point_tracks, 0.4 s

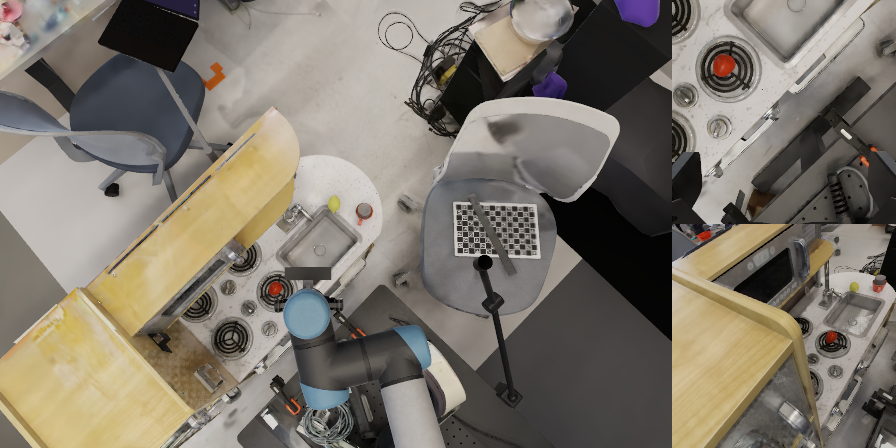R -60 177 1015, -4 11 99, 100 0 4, 85. Camera 1483, -1 -21 -98
0: (308.4, 306.5, 0.896)
1: (285.9, 302.8, 1.013)
2: (332.6, 302.4, 1.017)

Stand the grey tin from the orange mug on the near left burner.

0: (324.5, 251.4, 1.019)
1: (300.2, 247.7, 1.134)
2: (341.7, 248.2, 1.144)
